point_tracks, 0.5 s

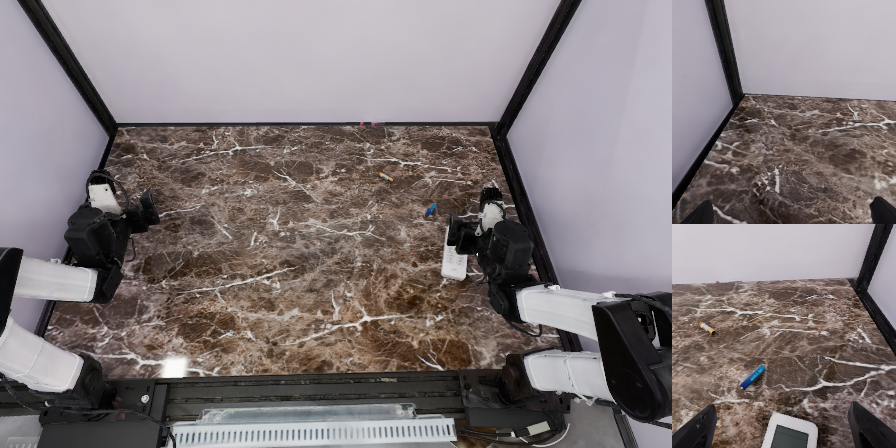R 299 -16 868, -5 -61 79, 100 0 6, 80. L -463 -62 861, -16 -71 69, 99 -13 10, 95. Camera 838, 2 -52 -85
0: (489.5, 253.2, 0.774)
1: (448.0, 217.0, 0.865)
2: (491.9, 217.1, 0.872)
10: (114.1, 235.7, 0.779)
11: (153.5, 193.1, 0.867)
12: (99.8, 199.2, 0.856)

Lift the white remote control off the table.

0: (479.3, 273.0, 0.762)
1: (444.3, 240.4, 0.871)
2: (489.0, 246.4, 0.867)
10: (114.1, 235.7, 0.779)
11: (153.5, 193.0, 0.867)
12: (99.8, 199.2, 0.856)
